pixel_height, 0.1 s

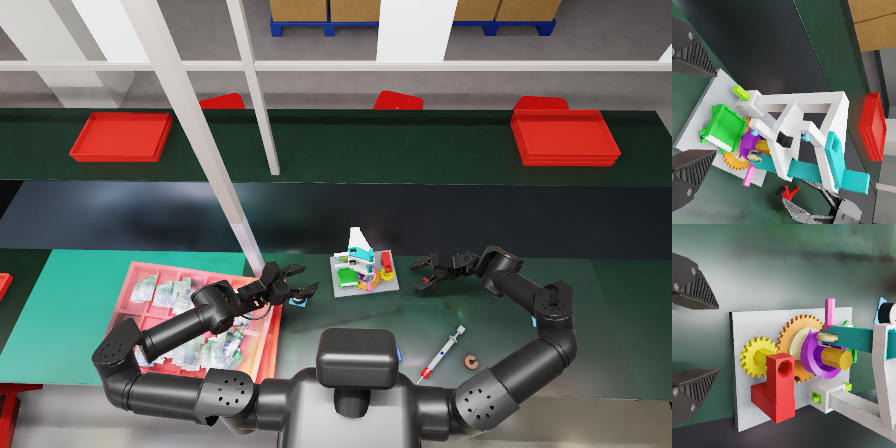R 255 1257 561, -63 77 10, -1 -14 99, 58. L -111 1146 514, 67 53 53, 62 1 -79, 69. Camera 1319, -2 85 53, 100 2 0

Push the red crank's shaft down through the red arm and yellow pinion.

R415275067501488486506 L310277173500500500501
